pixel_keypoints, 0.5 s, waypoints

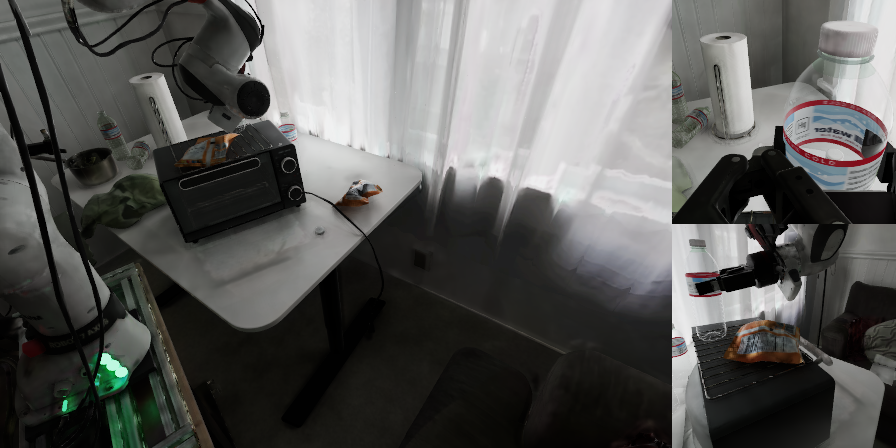R -306 -368 969, -43 -37 82, 89 -33 32, 60. Camera 640, -7 -77 -63

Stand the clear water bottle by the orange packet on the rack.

R398307504386305513399301498
